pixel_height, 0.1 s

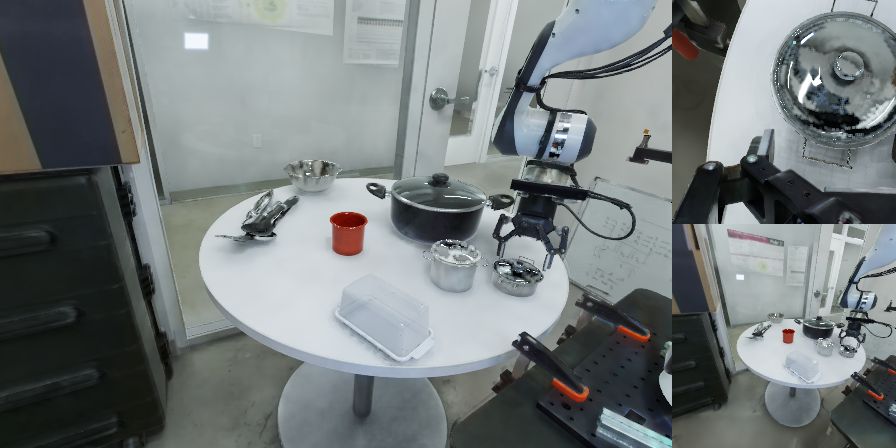R 419 422 666, -27 84 -47, -85 2 52, 80. Camera 449, 1 44 90, 100 -2 0

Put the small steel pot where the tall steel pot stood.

R516273014501500502501
